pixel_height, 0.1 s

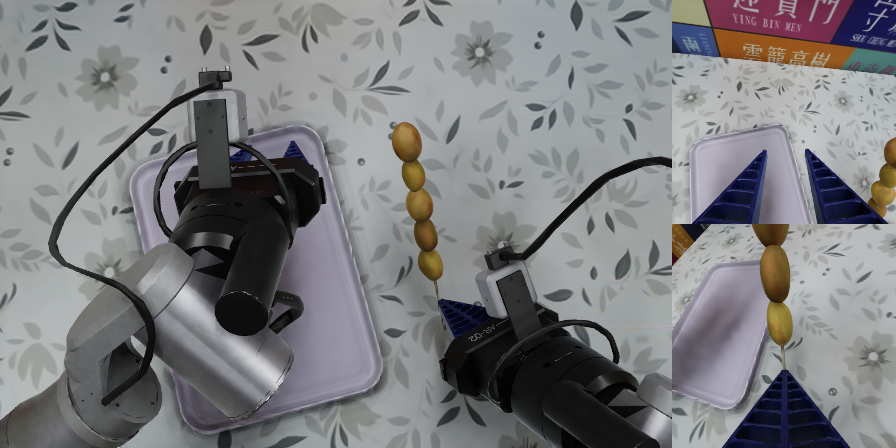R 109 1072 199, -52 63 58, 84 24 49, 2. L -60 937 317, 12 67 73, 98 -20 2, 39. Camera 1151, 0 97 26, 100 0 0

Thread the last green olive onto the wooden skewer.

R427304088491497500498 L246139209493492502501
